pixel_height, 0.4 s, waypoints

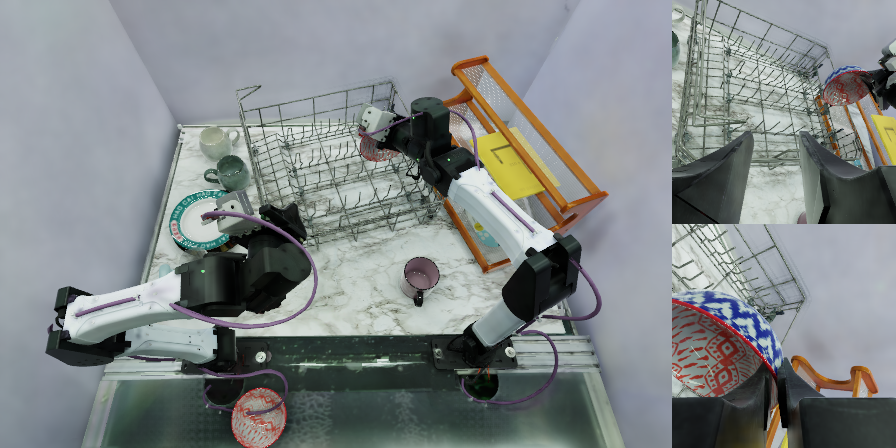R 137 634 633, -42 34 84, 36 -79 50, 7. L -96 582 359, -4 8 100, 84 -54 8, 39. Camera 956, 1 87 50, 100 -1 0

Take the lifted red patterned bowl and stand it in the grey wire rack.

R392108282514487488493 L283213367500500503501
